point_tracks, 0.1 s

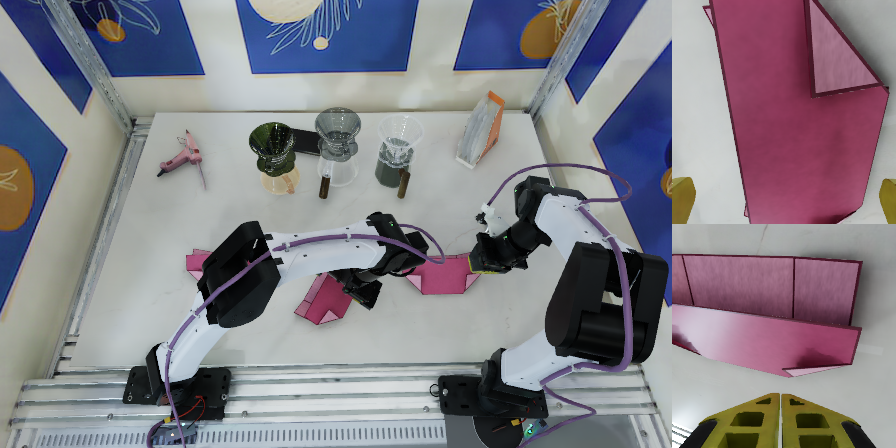R 298 96 856, -34 50 80, 94 16 29, 0. L 4 128 854, -35 34 87, 82 57 11, 92. Camera 851, -1 -52 -86
0: (514.5, 243.0, 0.760)
1: (471.7, 268.3, 0.853)
2: (479.6, 269.5, 0.859)
10: (360.8, 270.3, 0.750)
11: (359.3, 298.3, 0.860)
12: (316.3, 269.1, 0.848)

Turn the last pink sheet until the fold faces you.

10: (362.1, 274.9, 0.763)
11: (361.5, 301.3, 0.874)
12: (318.8, 273.2, 0.863)
